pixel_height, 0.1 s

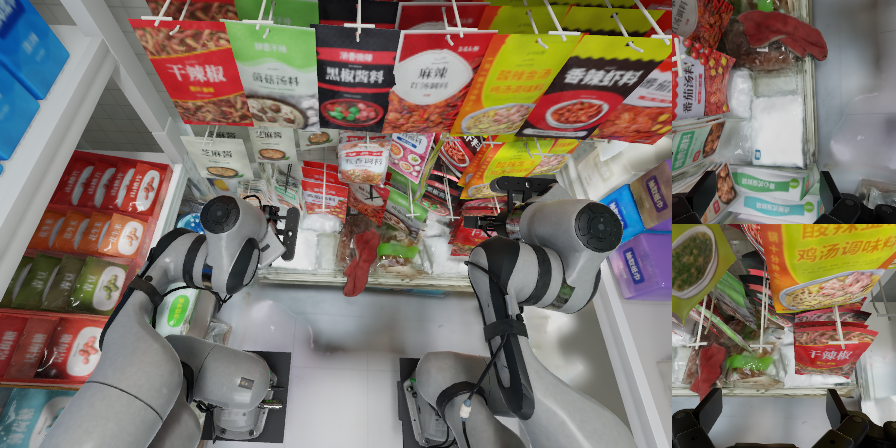R 373 729 372, 2 88 47, 100 1 -6, 90. L -153 843 381, 11 95 30, -11 31 -94, 90. Camera 1277, 1 89 45, 100 -1 0

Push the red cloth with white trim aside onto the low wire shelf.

L286244416501529506500
